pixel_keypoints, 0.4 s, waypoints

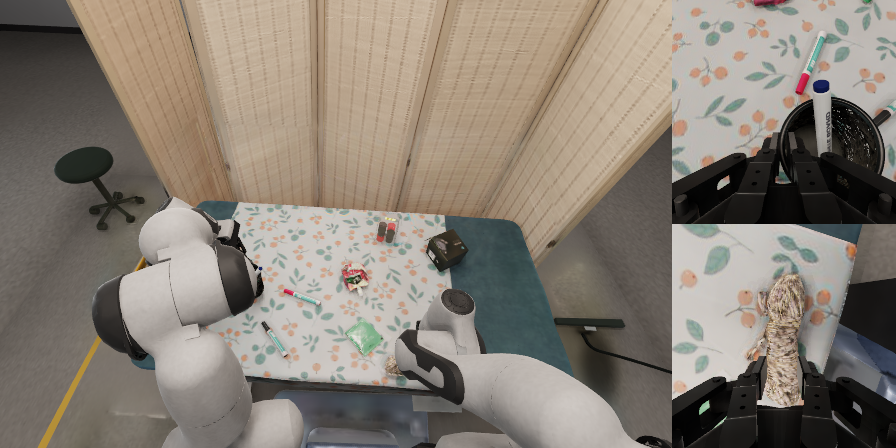R 248 373 948, -3 64 77, 14 76 -63, 28. L -293 132 1083, 49 54 68, 2 78 -63, 7. Camera 1068, 3 -64 -77

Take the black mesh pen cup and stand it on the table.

R596668500582677503588706497 L375538531401569529402562523
